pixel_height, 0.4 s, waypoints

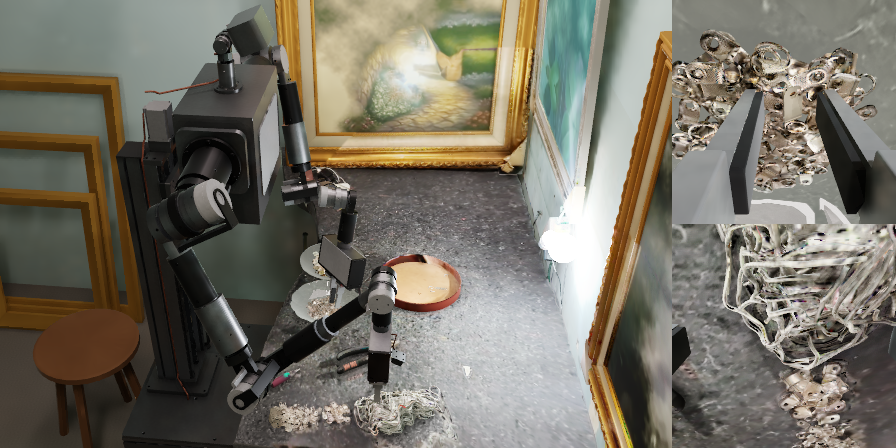R 94 1203 1141, -1 100 0, -10 0 -99, 82. L -3 1267 1490, -15 97 -19, 51 -9 -86, 21. Camera 1287, 0 56 83, 100 0 0

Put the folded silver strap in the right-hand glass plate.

R378382084 L335298032500500500501
